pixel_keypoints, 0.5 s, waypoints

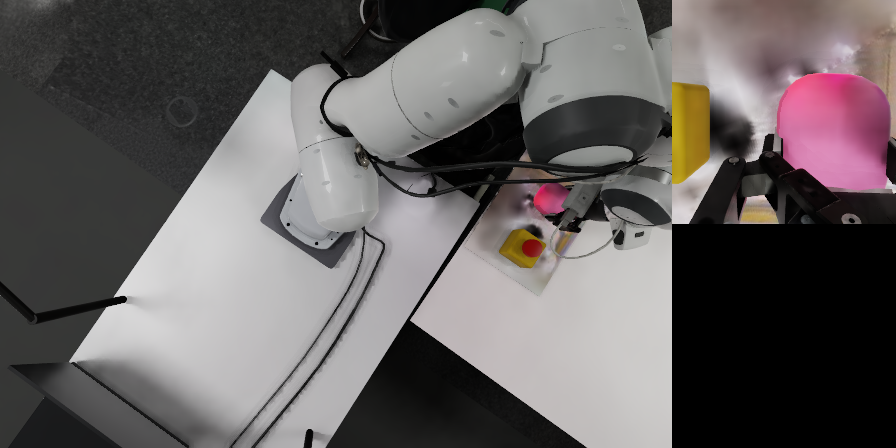R 525 -49 945, -22 -5 97, 58 -81 9, 71. Camera 954, 0 -7 -100

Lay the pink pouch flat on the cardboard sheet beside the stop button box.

R759462516711473516722447511
